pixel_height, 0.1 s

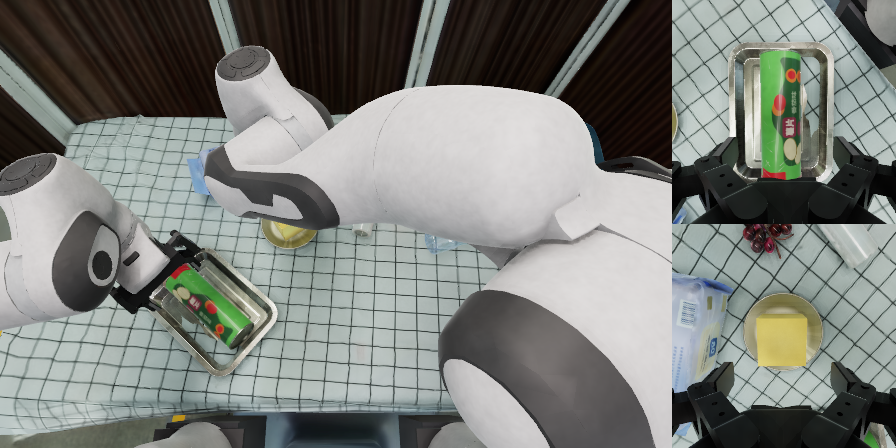R -114 680 379, 1 100 1, 56 0 -83, 85. L -289 673 181, 14 98 -11, -64 0 -77, 85. Camera 845, 0 91 41, 100 1 0

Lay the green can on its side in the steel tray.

R280191165499500500501 L176286171500500500501
